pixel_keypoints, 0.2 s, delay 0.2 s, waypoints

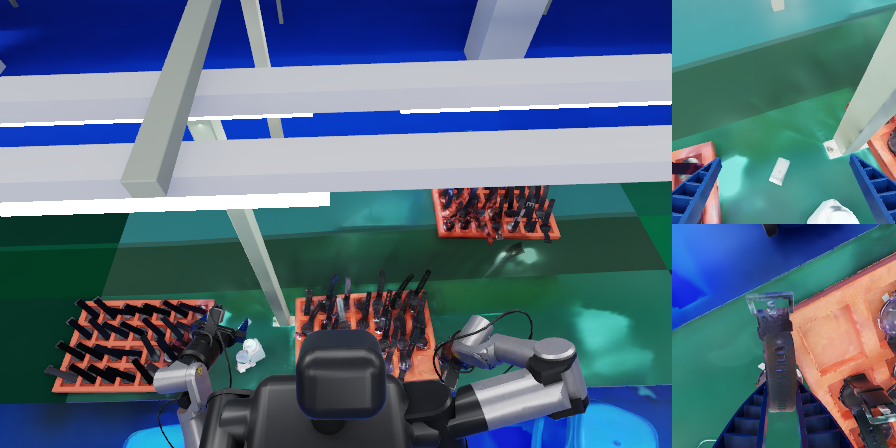R 375 464 1266, 1 55 84, -92 -32 22, 19. L -342 303 1216, 19 -33 92, 97 21 -13, 102. Camera 1409, -2 -55 -84

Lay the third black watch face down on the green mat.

R639693521633710520625705519
